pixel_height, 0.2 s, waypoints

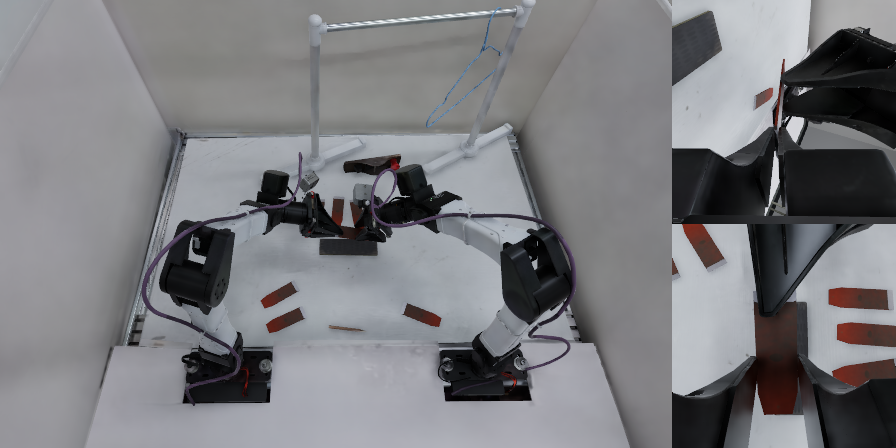R 57 840 465, -87 49 0, -1 -2 100, 34. L 5 841 467, 93 36 8, 36 -93 0, 2. Camera 978, 0 87 50, 100 0 0

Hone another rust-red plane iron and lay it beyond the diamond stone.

R358232137498499501466 L338229139502499500498
